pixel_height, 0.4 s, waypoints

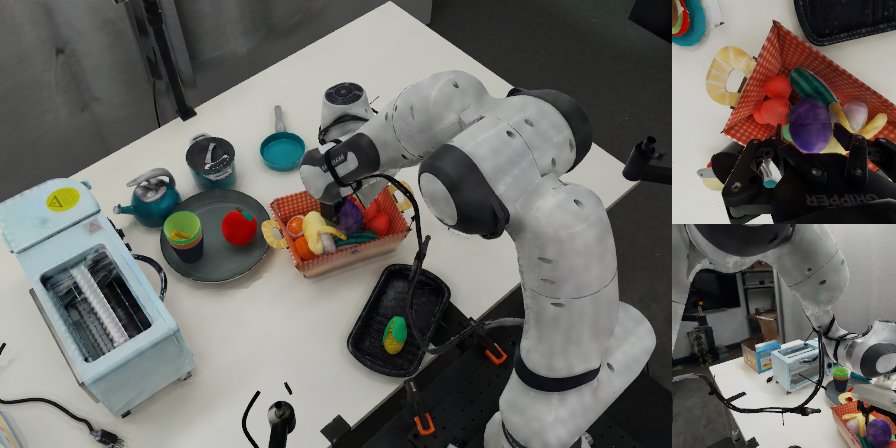R 21 1127 809, 3 100 -1, -59 1 -80, 79. Camera 1233, 0 83 56, 100 0 0

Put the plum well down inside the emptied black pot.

R345216083500502502496
